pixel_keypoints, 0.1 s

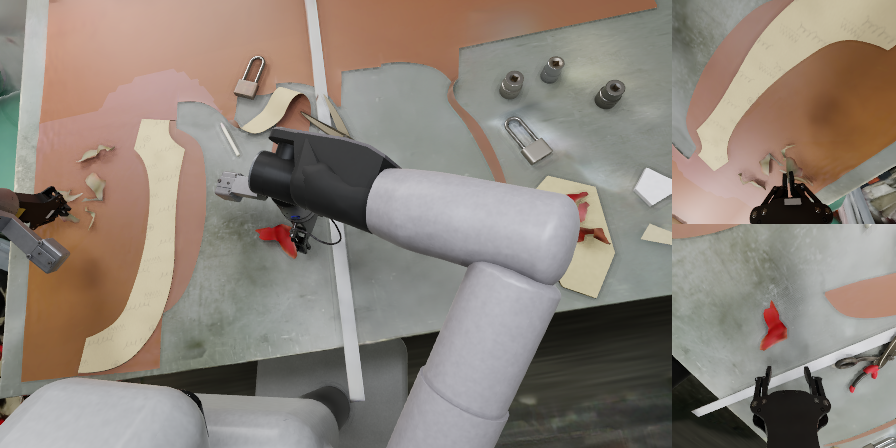R -44 9 849, 13 28 95, 36 -91 22, 60. L -545 -28 907, 13 3 99, -65 76 6, 3. Camera 852, -13 -28 -95

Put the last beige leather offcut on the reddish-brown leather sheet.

R454475505461532505477480503 L177476507224486506229476506
